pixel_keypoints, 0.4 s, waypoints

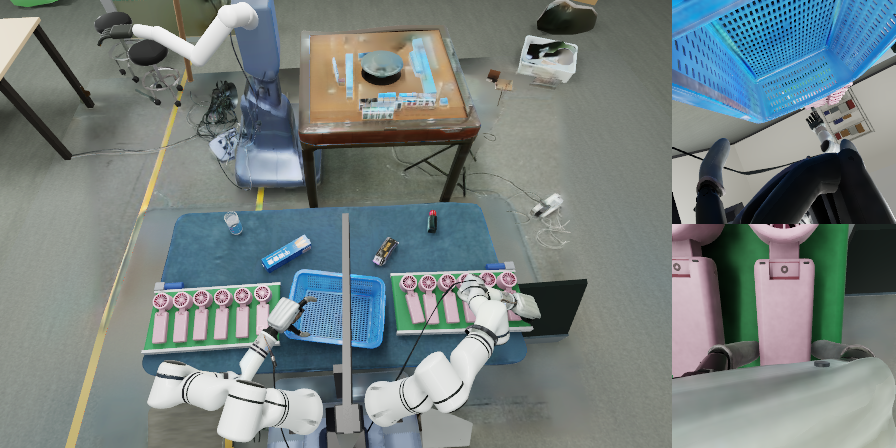R 654 319 1371, 2 40 92, 100 -3 -1, 44, tips 0 92 126, -13 127 154, -14 79 84, -31 80 76, -48 86 70. L -85 314 1254, 90 23 36, 20 -97 13, 101, tips 20 64 143, 30 158 144, 27 79 92, 41 82 80, 57 89 63. Camera 1394, -2 -54 -84

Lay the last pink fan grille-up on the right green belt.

R691620501665630501687629501t500498503i500504501r500500500 L441631500479610501471668499t500501500i500499500r500500500l500500500
